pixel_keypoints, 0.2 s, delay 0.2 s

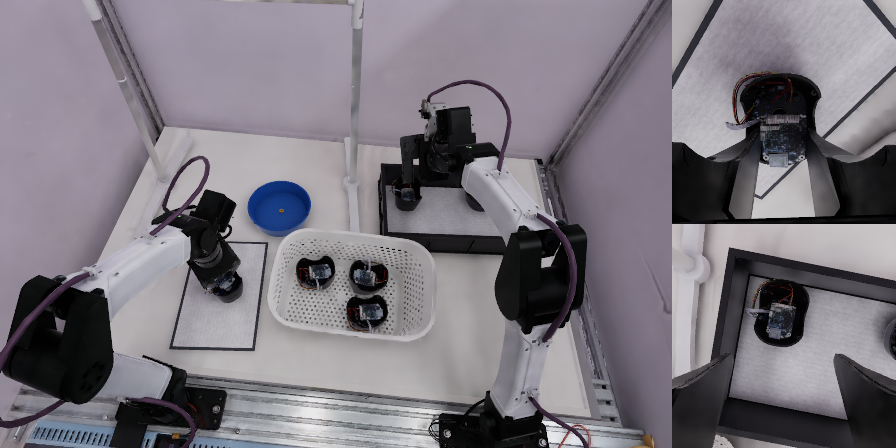R 203 -121 948, -14 -20 97, 99 -13 12, 78. L -249 108 888, -19 25 95, 78 -54 30, 35. Camera 874, 3 -56 -83

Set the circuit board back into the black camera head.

R607428500569426500606419500 L386562526397572519380588520
